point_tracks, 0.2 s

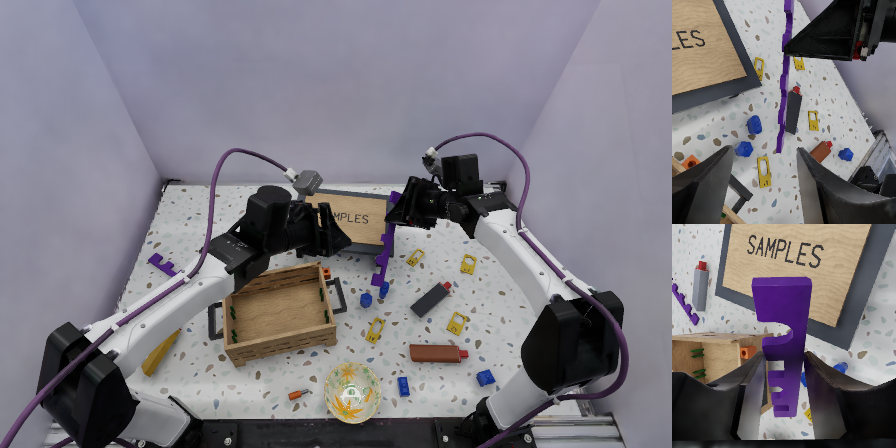R 135 -15 834, -54 -8 84, 81 22 54, 32. L 2 29 749, 70 -21 68, 71 10 -70, 49. Camera 871, 2 -62 -78
0: (434.1, 221.6, 0.734)
1: (386.2, 215.1, 0.820)
2: (402.3, 220.1, 0.848)
10: (292.0, 252.9, 0.668)
11: (349.3, 240.0, 0.725)
12: (325.8, 235.9, 0.774)

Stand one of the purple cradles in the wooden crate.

0: (415.9, 218.0, 0.706)
1: (367.4, 211.4, 0.787)
2: (373.1, 213.7, 0.800)
10: (292.4, 253.3, 0.667)
11: (349.7, 240.1, 0.724)
12: (326.7, 236.0, 0.772)
